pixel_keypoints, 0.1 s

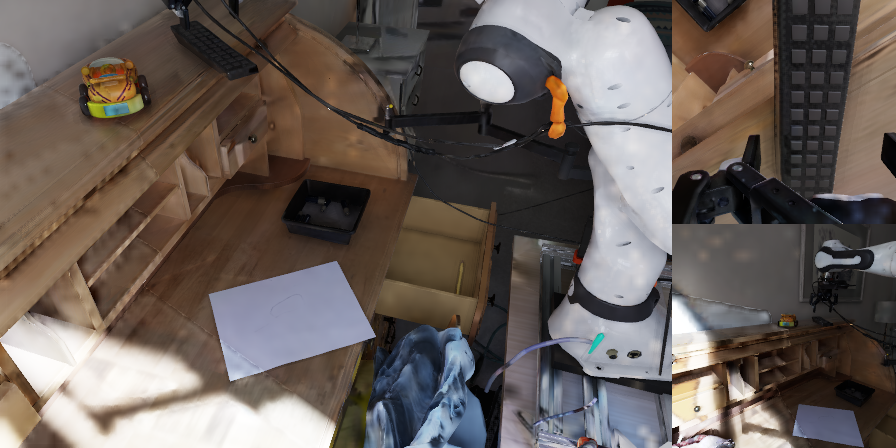R -214 -342 884, -15 60 79, -80 40 -46, 83. Camera 803, 0 -76 -65

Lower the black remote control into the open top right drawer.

R374119505403195504348215504
